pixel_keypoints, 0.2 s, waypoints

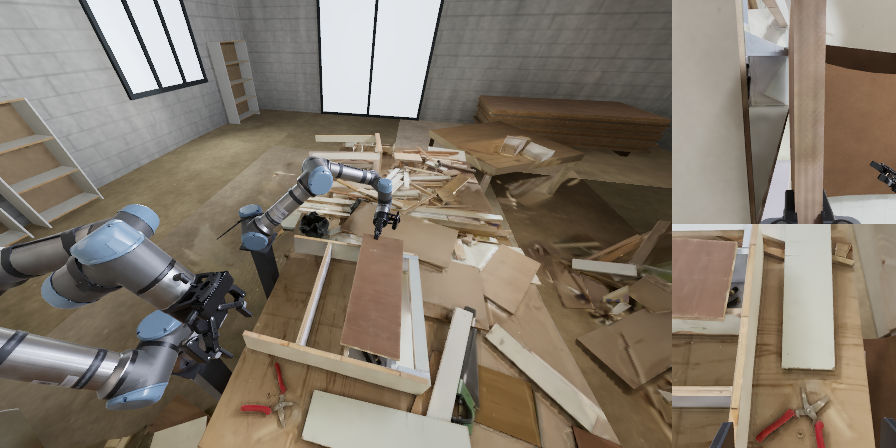R -210 247 508, 47 72 50, -18 64 -75, 87. L 194 71 1112, -30 66 -69, 1 -72 -69, 14. Camera 929, 0 -77 -64

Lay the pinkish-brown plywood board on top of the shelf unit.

R364622500418630505392708495 L543503515539524518539528509
